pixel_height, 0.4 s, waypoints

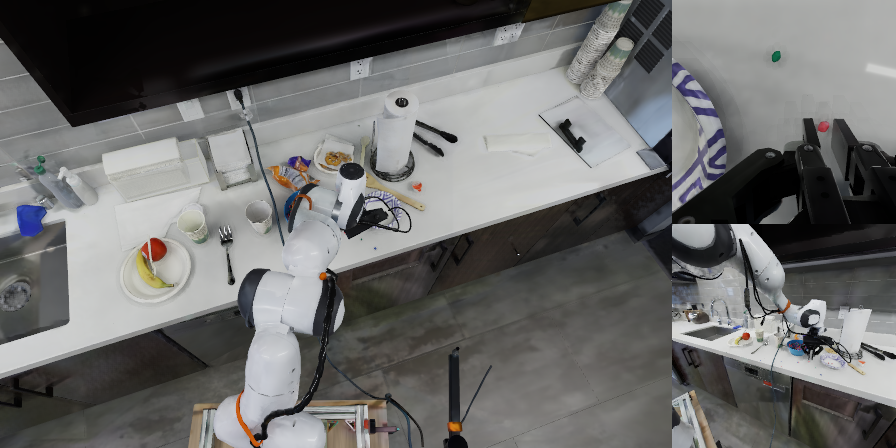R 43 1321 680, 0 100 0, -86 0 -50, 16. Camera 1360, 0 88 47, 100 0 0

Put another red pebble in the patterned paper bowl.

R346233012500502500500
